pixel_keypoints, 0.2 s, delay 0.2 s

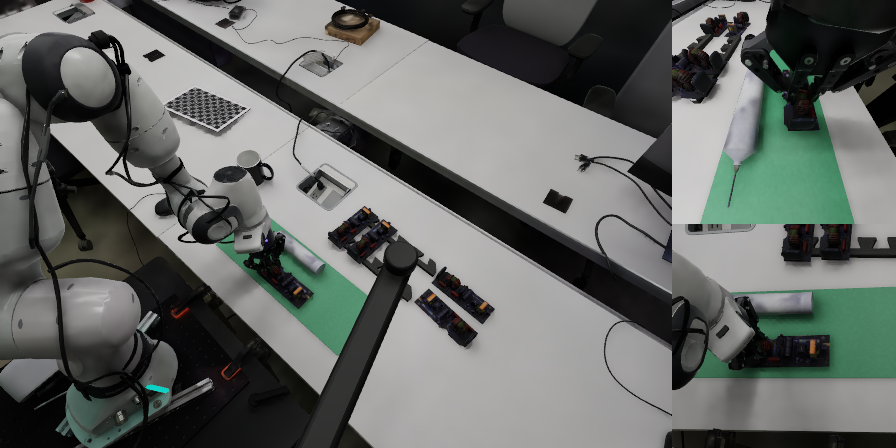R -176 123 1047, 16 67 72, -68 61 -42, 23. Camera 977, 0 -57 -82

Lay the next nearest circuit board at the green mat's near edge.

R423526498438563494433570503
